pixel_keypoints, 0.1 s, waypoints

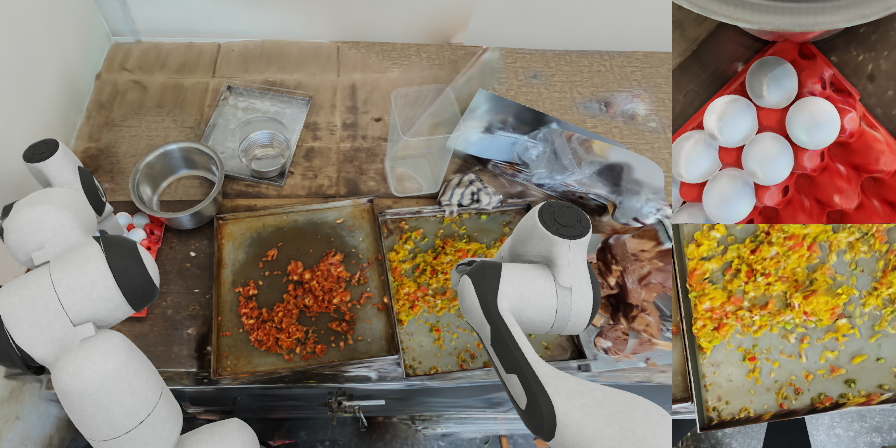R 306 125 890, 0 47 88, 100 4 -1, 78. L -569 -9 1157, -2 47 88, 72 62 -31, 53. Camera 1164, -1 -48 -88

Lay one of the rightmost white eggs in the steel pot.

R685562500634598500689601500 L246447520278502516260472520
